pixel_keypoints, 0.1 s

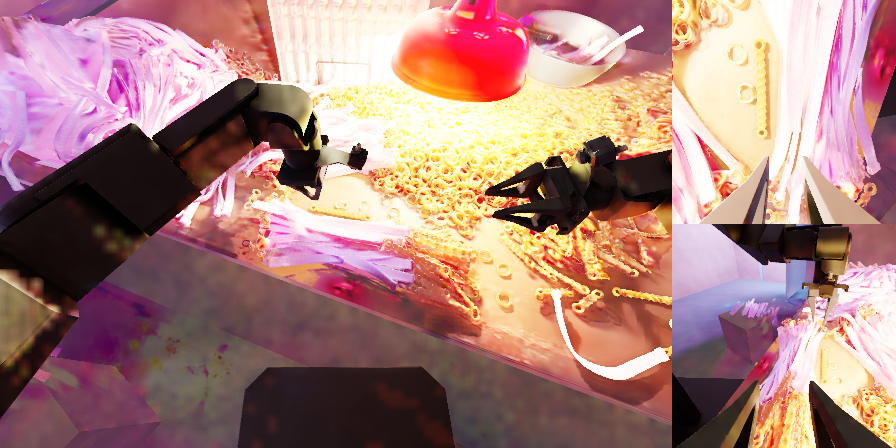R 241 -33 446, -98 11 13, -3 -87 50, 37. L -39 -64 563, 17 52 84, -20 85 -49, 25. Base. Camera 577, 0 -50 -86

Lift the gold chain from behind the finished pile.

R748453500667494498655443503 L463384543476466537482435539 B500500500
